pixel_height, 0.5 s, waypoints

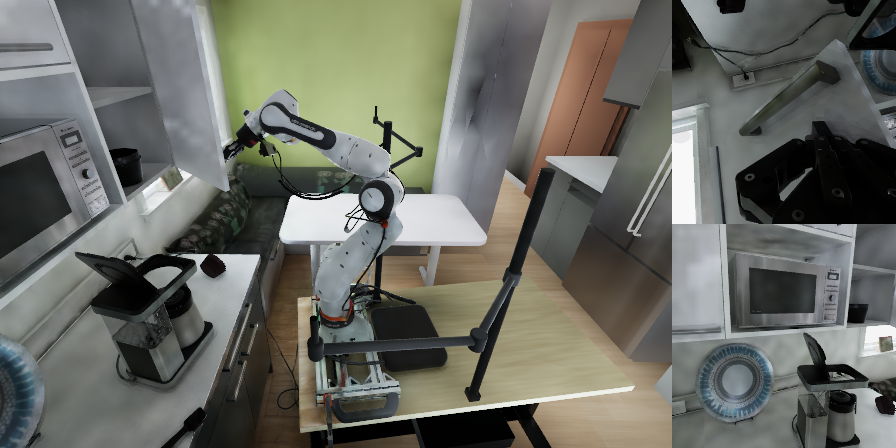R -414 387 1115, -76 64 -13, -5 -25 -97, 1. Camera 976, 0 50 87, 100 0 0

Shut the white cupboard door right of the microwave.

R200168583499506499501
